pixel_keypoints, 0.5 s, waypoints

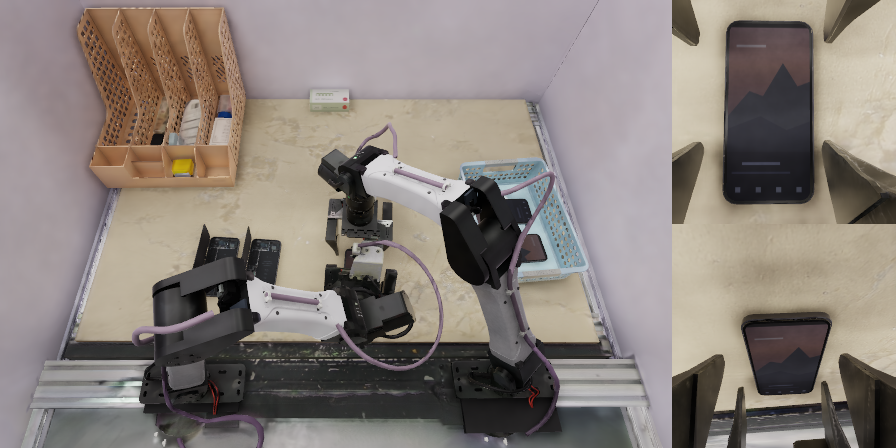R 51 56 907, 4 50 87, 100 4 -7, 88. L 46 139 871, 4 -40 92, 100 7 -1, 88. Camera 859, 1 -48 -88

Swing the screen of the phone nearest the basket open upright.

L523649510549600508497594510
